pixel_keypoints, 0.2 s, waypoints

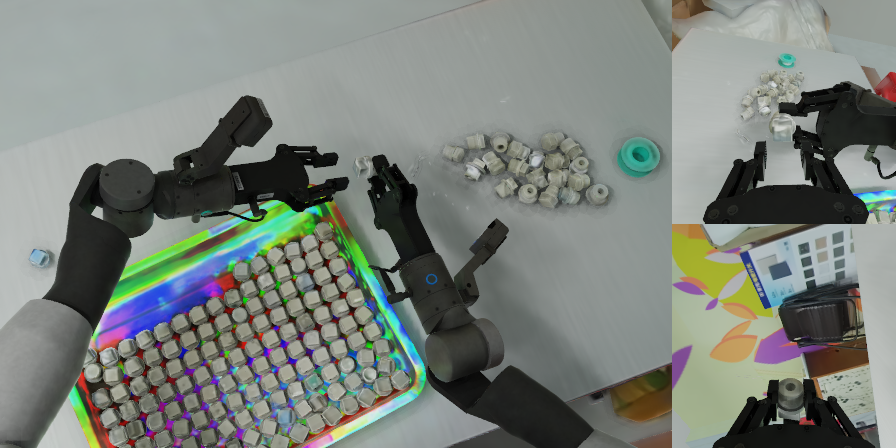R 53 -71 1082, -38 -85 36, -26 47 84, 22. L -3 -66 1061, 91 -15 38, 33 81 -49, 32. Camera 1162, 0 -35 -94

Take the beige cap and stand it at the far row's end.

R579538500543412509538424491 L418438505514442505501400503
